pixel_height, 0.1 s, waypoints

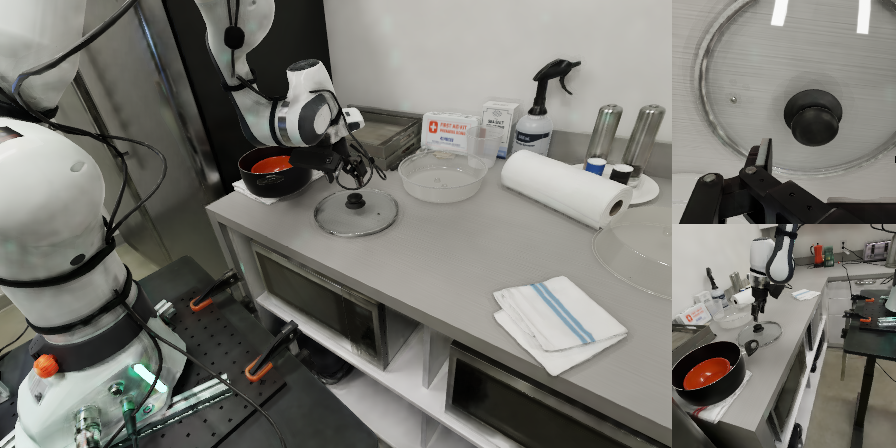R -29 457 850, 16 96 24, -84 0 55, 84. Camera 562, -7 56 82, 99 12 0

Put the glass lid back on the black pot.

R350186097502499499499
